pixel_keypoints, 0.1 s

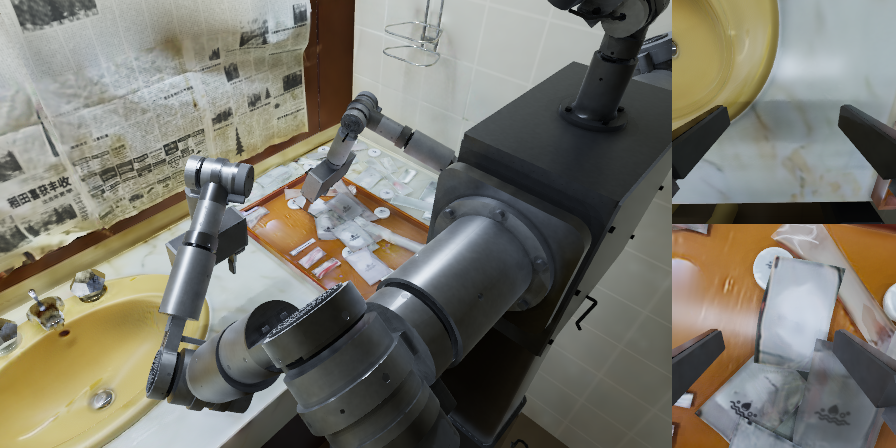R -55 -69 1282, -32 53 78, 58 -55 61, 75. L -255 117 990, -8 68 73, 70 -48 52, 77. Camera 864, 0 -74 -67

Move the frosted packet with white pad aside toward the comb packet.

R490419515467466522489446513 L374528500398565499362600502
